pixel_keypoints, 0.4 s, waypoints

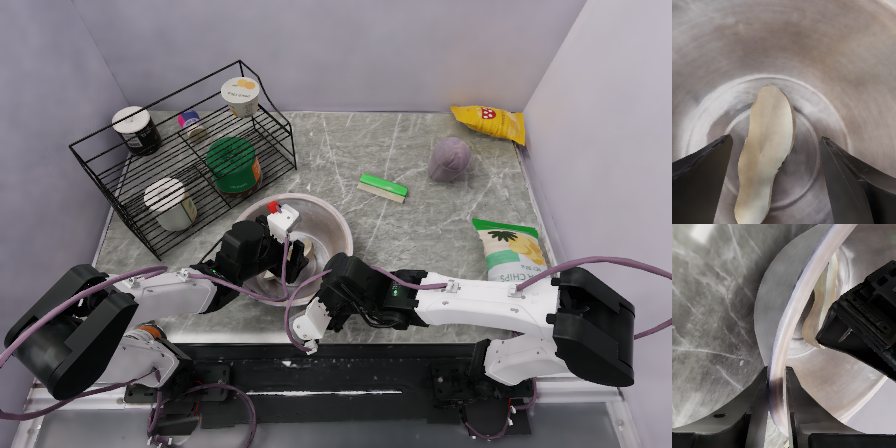R -23 135 802, -63 19 76, -53 -81 -24, 15. L -97 60 880, 57 -30 76, 78 50 -39, 73. Camera 861, 2 -51 -86

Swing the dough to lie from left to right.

R528592500492605499485590501 L423548465470561493438523489
